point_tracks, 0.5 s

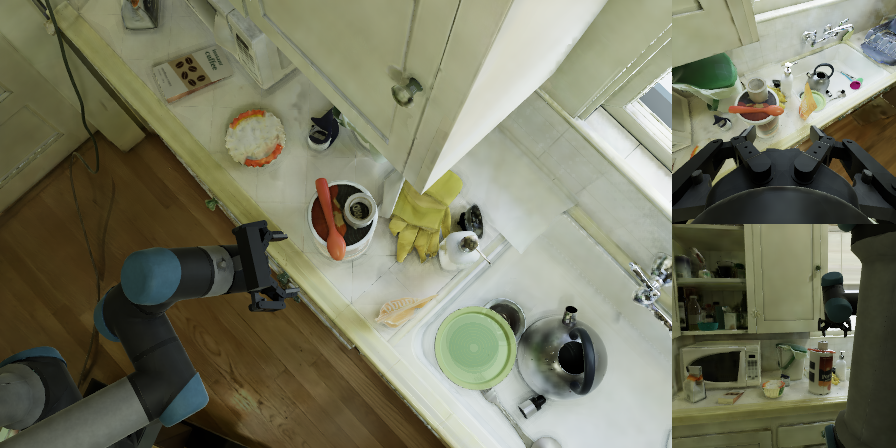R -81 67 1202, 62 -2 78, 23 96 -17, 85. Camera 1535, 0 -18 -98
0: (235.0, 268.8, 1.108)
1: (280.7, 234.1, 1.211)
2: (294.6, 294.7, 1.193)

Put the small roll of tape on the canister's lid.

0: (230.4, 273.1, 1.107)
1: (276.6, 238.3, 1.210)
2: (290.2, 299.0, 1.192)
